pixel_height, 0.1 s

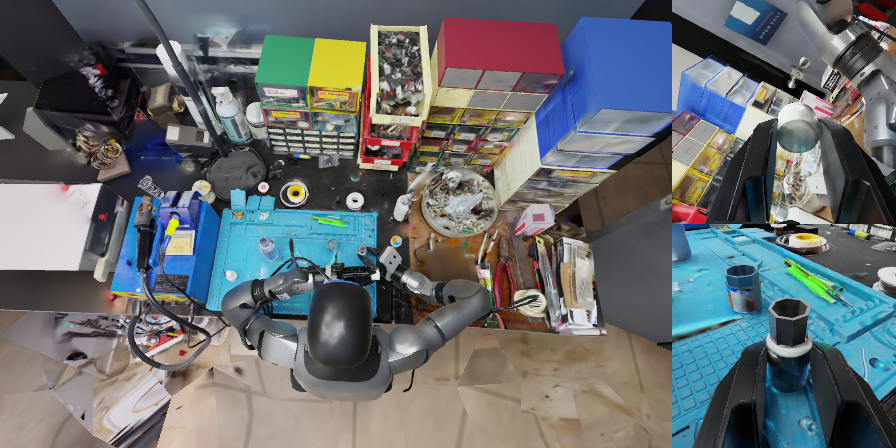R 76 985 293, -80 20 57, 58 1 81, 23. L 82 830 191, 99 -11 2, 11 89 -43, 23. Camera 1007, 0 93 36, 100 0 0

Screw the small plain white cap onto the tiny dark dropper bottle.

R364252028500501500485 L372275178500501504484
